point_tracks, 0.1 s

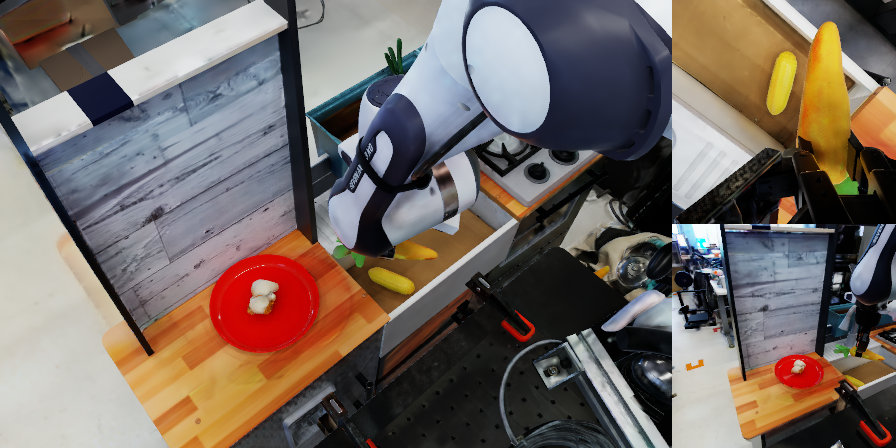R 83 35 988, 3 55 83, -19 82 -54, 27. Camera 1038, 0 -57 -83
0: (390.4, 202.0, 0.888)
1: (389.3, 233.2, 1.001)
2: (385.1, 257.8, 0.975)

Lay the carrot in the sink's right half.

0: (406.3, 185.5, 0.910)
1: (400.4, 224.8, 1.015)
2: (399.2, 234.8, 1.004)
